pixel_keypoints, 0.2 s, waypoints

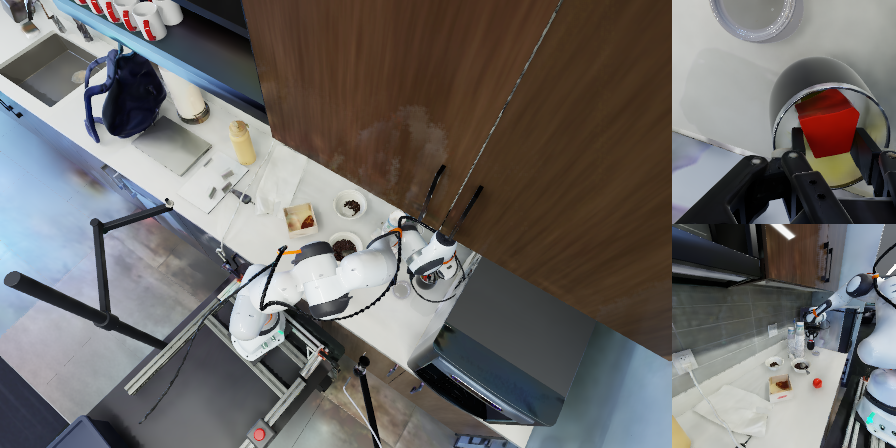R 376 199 1566, 6 46 89, 22 -87 44, 34. Camera 1602, 0 -45 -89

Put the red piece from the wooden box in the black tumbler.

R597559511593579515593571505
